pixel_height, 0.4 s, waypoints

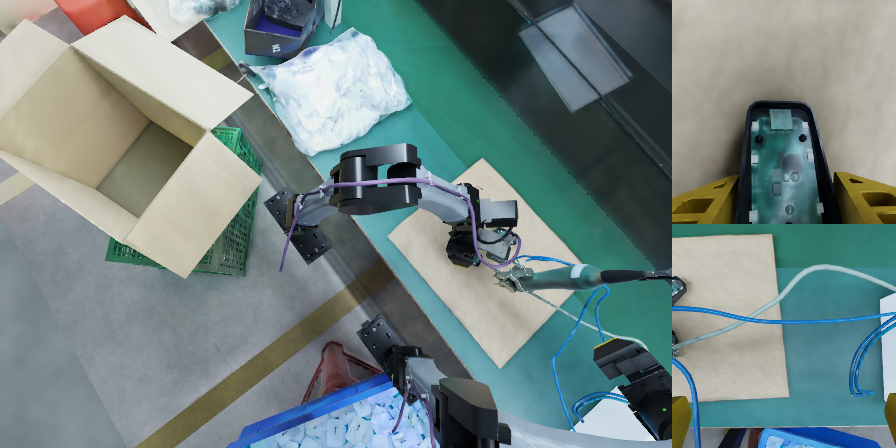R 470 539 -135, 38 88 27, 59 -1 -81, 93. L 338 828 93, 33 85 -40, -45 -23 -86, 40. Camera 857, 0 98 20, 100 0 0

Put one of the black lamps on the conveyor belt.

L478242081500500500494
